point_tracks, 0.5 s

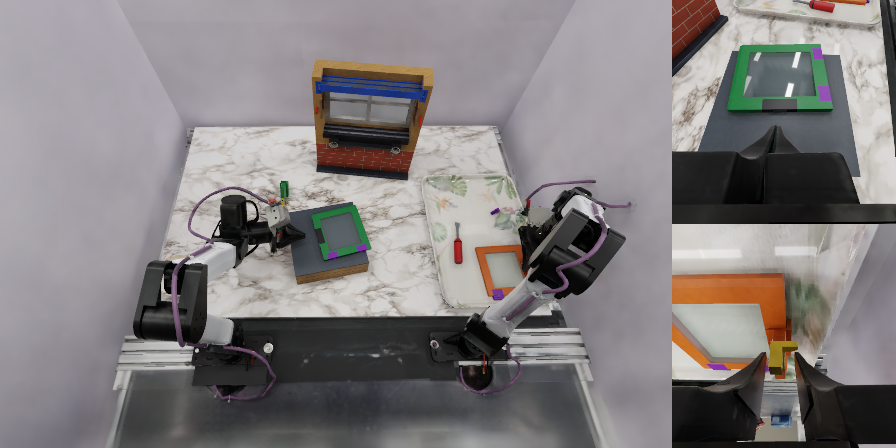R 549 116 984, -3 51 86, 100 -2 4, 30. L -95 29 954, 93 -11 34, 27 84 -48, 0. Camera 949, 0 -50 -87
0: (555.3, 245.7, 0.881)
1: (522.5, 265.5, 0.983)
2: (539.9, 265.0, 0.985)
10: (256.5, 240.2, 0.912)
11: (301.8, 237.8, 0.949)
12: (300.2, 231.6, 0.958)

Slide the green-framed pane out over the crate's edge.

0: (565.3, 229.4, 0.820)
1: (525.8, 251.2, 0.921)
2: (543.6, 251.6, 0.926)
